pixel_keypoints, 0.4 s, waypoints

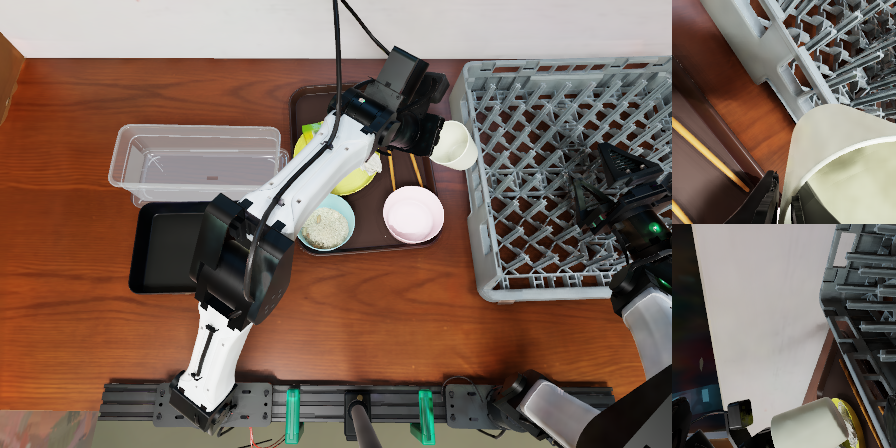R 402 -87 631, -29 -84 46, 14 44 89, 91. L 173 -152 718, 66 -1 75, 71 33 -62, 6. Camera 792, 0 -33 -94

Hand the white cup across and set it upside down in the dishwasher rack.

R770509524727392493691451496 L522369529584364476576368479
